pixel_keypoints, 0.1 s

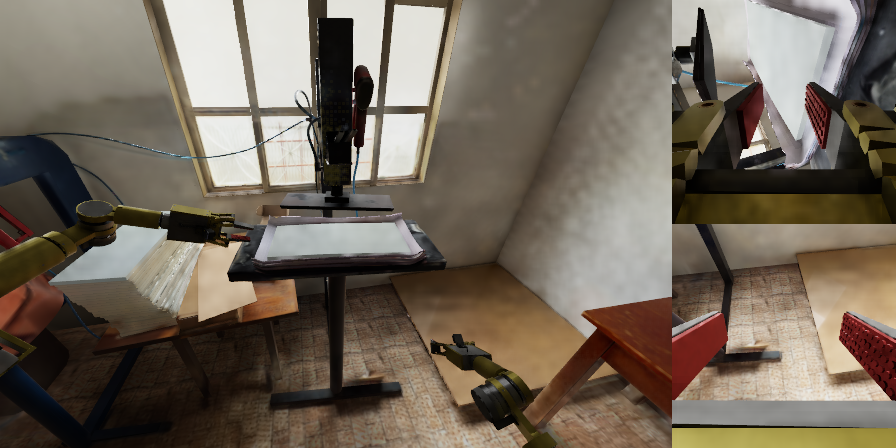R 402 439 851, -1 21 98, 100 -2 2, 83. L -279 28 716, 86 17 49, -37 86 35, 35. Base. Camera 790, 0 -87 -50

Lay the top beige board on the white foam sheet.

R625692500 L363507489405525500409498496 B500500499
